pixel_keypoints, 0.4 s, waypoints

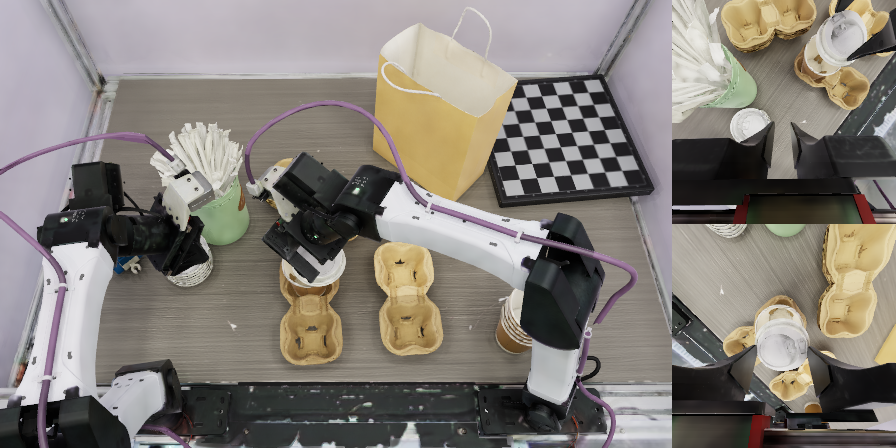R -34 45 899, -38 19 90, 57 -72 39, 77. L -218 39 876, 61 -3 79, 61 66 -45, 26. Camera 951, -1 -49 -87

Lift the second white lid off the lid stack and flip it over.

R508522497463573497495510496 L291571559360569560347531549
